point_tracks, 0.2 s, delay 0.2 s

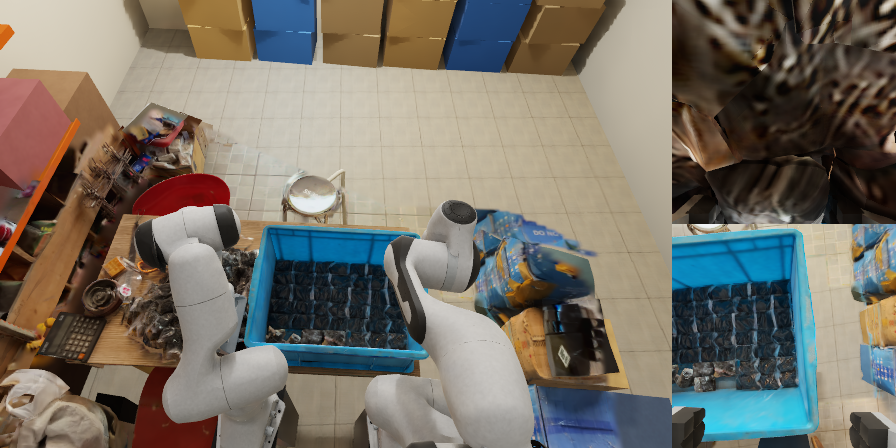R 229 125 994, -5 53 85, 99 16 -4, 78. L -319 369 1350, 55 47 69, 11 -86 50, 56. Camera 1382, 3 -53 -85
0: (436.7, 250.3, 0.893)
1: (405.4, 269.2, 0.997)
2: (443.1, 275.3, 0.992)
10: (219.6, 318.5, 1.267)
11: (247.8, 318.3, 1.369)
12: (242.9, 339.8, 1.330)

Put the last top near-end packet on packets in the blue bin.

10: (219.5, 318.7, 1.266)
11: (247.5, 320.5, 1.364)
12: (243.4, 338.2, 1.332)
